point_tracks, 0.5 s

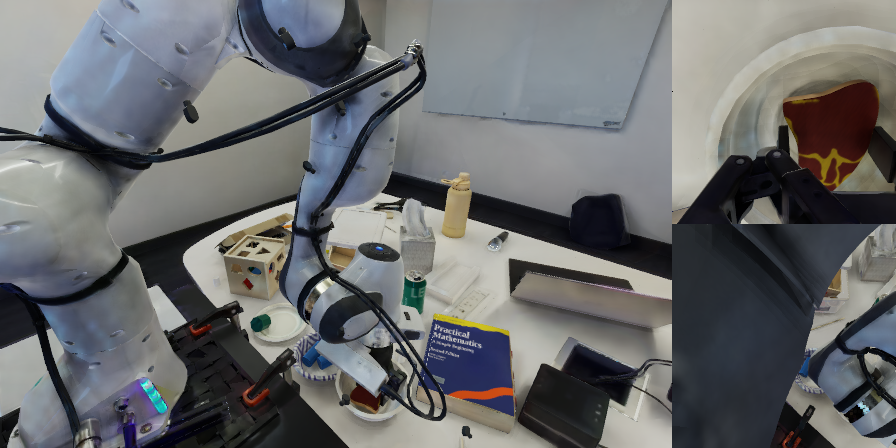R 74 349 683, 1 90 44, -73 -30 62, 60. Camera 649, -2 -90 -44
0: (374.2, 349.0, 0.630)
1: (387.4, 403.0, 0.658)
2: (356.9, 379.5, 0.708)

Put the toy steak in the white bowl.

0: (375.3, 350.8, 0.633)
1: (380.9, 398.3, 0.673)
2: (365.9, 386.8, 0.698)
